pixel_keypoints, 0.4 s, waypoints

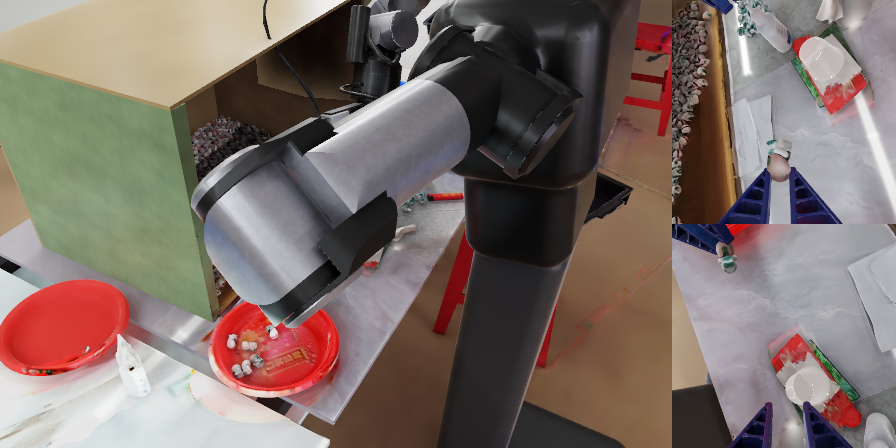R 52 -64 1076, -16 98 8, -54 -15 83, 20. L -8 29 991, 15 -1 99, 63 77 -8, 13. Camera 747, 0 -79 -62

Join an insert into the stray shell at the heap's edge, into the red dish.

R551337521535429526532427526 L426628415466638412457628419
